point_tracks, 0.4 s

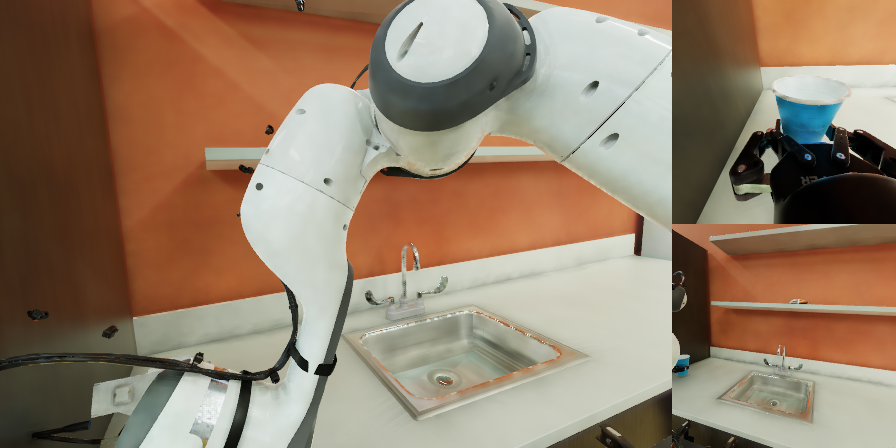R -268 313 565, -34 14 93, 93 -9 36, 69. Camera 434, -5 -99 -13
0: (172.2, 437.4, 0.453)
1: (151.4, 412.8, 0.549)
2: (208.3, 398.0, 0.581)

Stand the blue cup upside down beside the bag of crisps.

0: (172.1, 404.8, 0.446)
1: (151.8, 386.1, 0.542)
2: (209.2, 372.7, 0.574)
